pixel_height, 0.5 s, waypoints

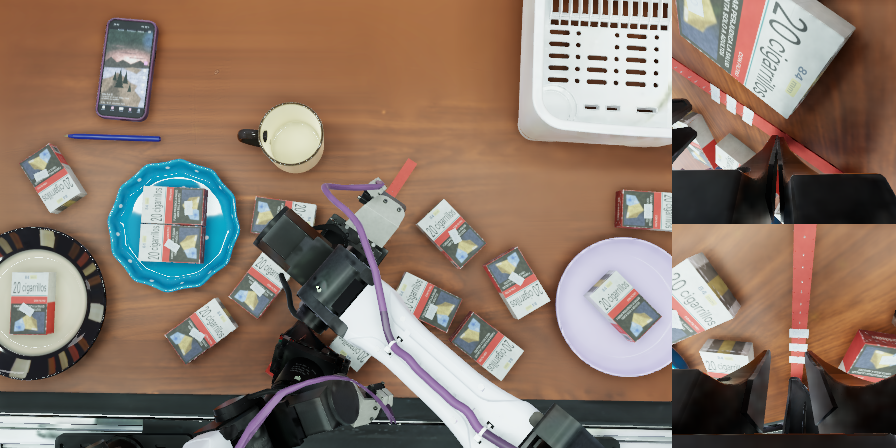R -29 796 -11, 4 98 20, 83 8 -56, 34. L -67 828 -93, 29 85 44, -24 51 -83, 0. Camera 844, -2 100 8, 100 2 0

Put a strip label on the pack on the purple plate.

R334276018494499494501 L303331013498500501500
